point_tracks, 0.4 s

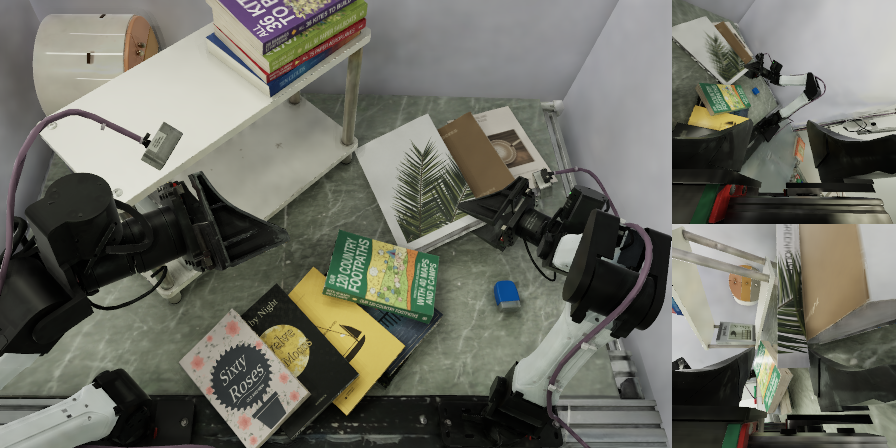R 255 -17 1036, -73 -46 51, 33 41 85, 79. L -86 9 631, 85 -35 40, 42 -2 -91, 83. Camera 957, 4 -51 -86
0: (527.6, 244.8, 0.975)
1: (466.7, 203.3, 0.994)
2: (473.2, 225.4, 1.078)
10: (160.6, 271.8, 0.583)
11: (276.0, 231.2, 0.584)
12: (249.4, 232.0, 0.678)

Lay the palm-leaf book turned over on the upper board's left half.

0: (528.2, 241.7, 0.967)
1: (468.8, 202.4, 1.002)
2: (473.8, 219.2, 1.060)
10: (162.1, 270.9, 0.584)
11: (277.7, 230.4, 0.587)
12: (250.0, 232.1, 0.680)
